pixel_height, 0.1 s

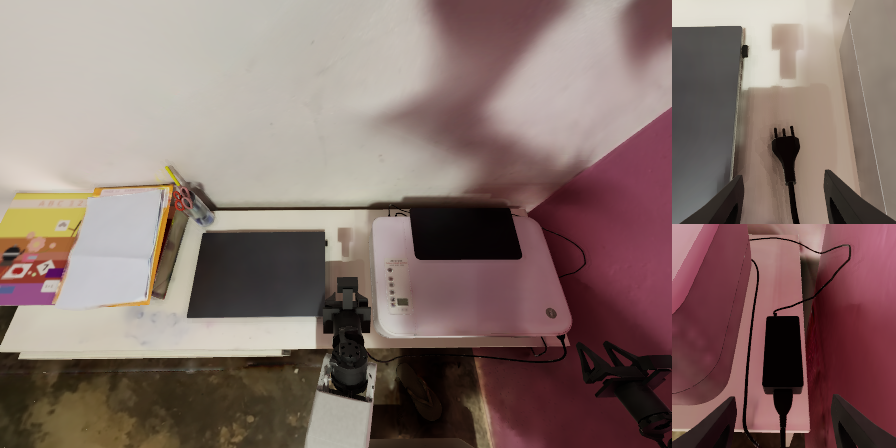R 581 697 24, -2 51 86, 100 1 2, 58. L 25 708 139, 0 69 72, 100 -1 1, 49. Camera 804, 0 90 43, 100 0 0

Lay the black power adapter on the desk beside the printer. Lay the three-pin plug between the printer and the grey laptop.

R595348105499500500501 L345297097500500500501
